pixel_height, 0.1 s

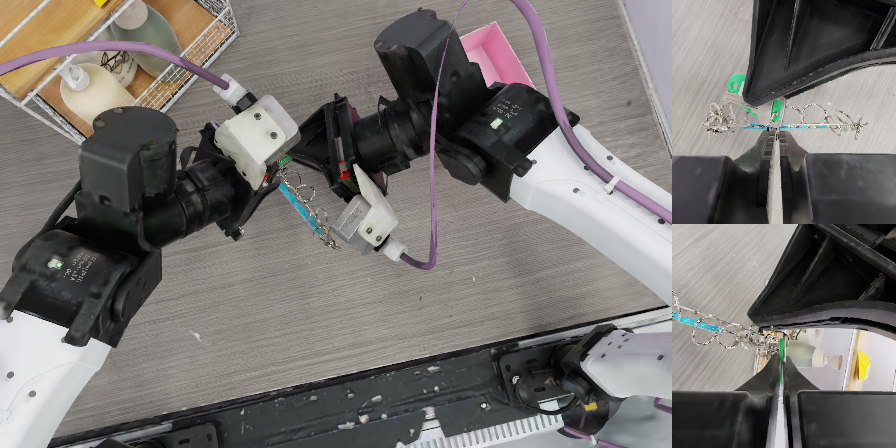R -53 526 179, -88 42 -23, -47 -86 21, 4. L -76 540 153, 62 59 51, 64 -1 -77, 2. Camera 764, 0 98 18, 100 0 0

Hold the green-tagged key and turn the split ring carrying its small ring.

R295147236501499501496 L269177222499498501498
